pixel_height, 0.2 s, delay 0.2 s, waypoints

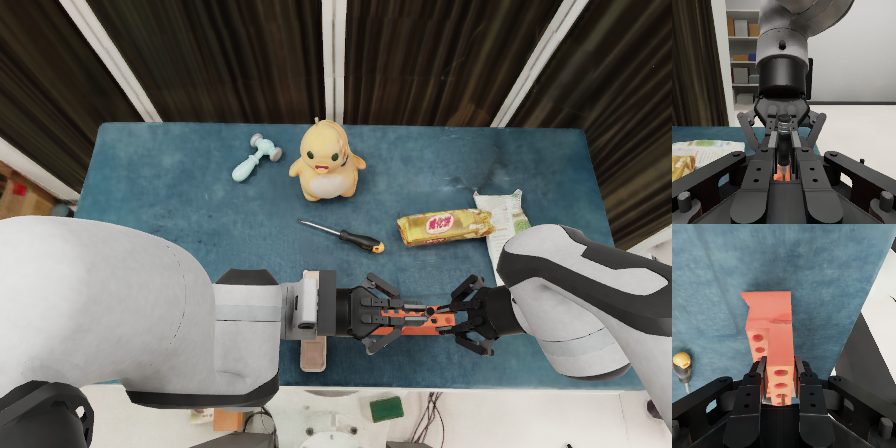R 196 730 126, -57 82 1, -1 0 -100, 22. L 127 659 124, 100 6 -1, -1 -1 -100, 11. Camera 831, 0 92 39, 100 0 0

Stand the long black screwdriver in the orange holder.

R446321101500499501479 L413314158500500500489
